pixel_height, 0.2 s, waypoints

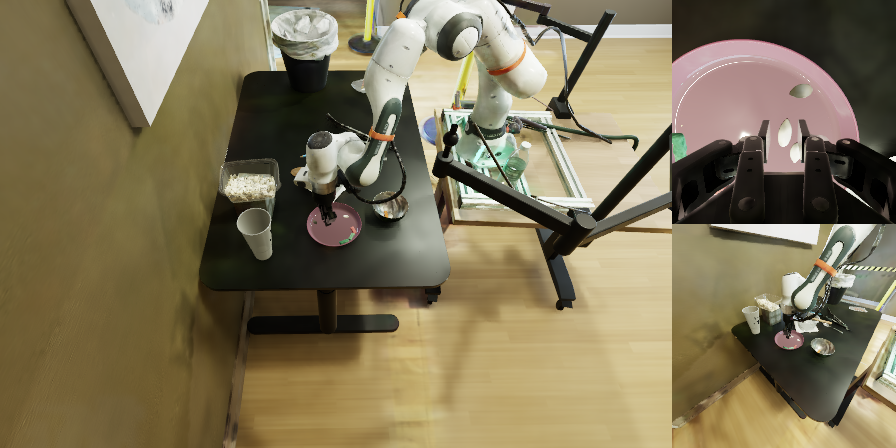R -31 1021 783, 4 100 -3, -41 4 91, 29. Camera 1037, 0 80 60, 100 0 0

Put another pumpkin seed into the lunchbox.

R326220017500500500498
